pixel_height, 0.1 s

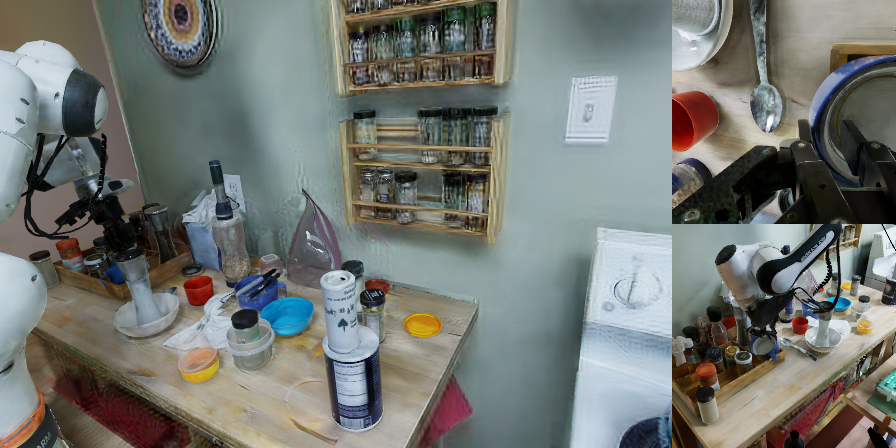R -581 424 973, 33 92 -23, -78 40 48, 26. Camera 526, -3 36 93, 100 9 0

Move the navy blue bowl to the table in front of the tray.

R131259106503499500499
